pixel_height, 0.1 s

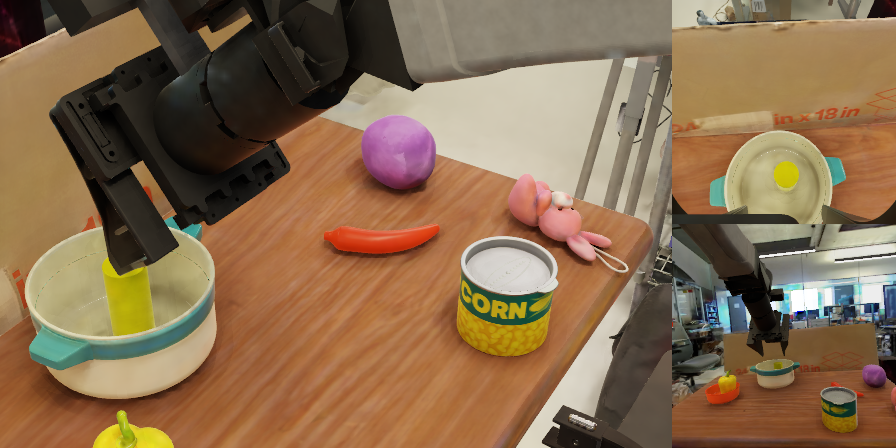R -108 388 537, -61 65 45, 60 1 80, 65. Camera 494, 0 58 82, 100 0 0

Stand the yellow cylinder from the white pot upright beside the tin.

R148239097500500500485
